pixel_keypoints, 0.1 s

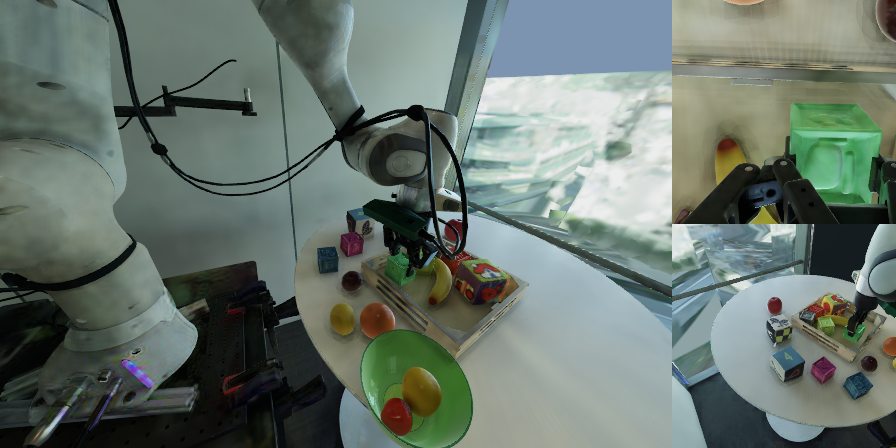R 165 107 552, -4 88 46, -57 -40 72, 49. Camera 427, 2 -88 -48

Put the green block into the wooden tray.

R577509527571574555563564502
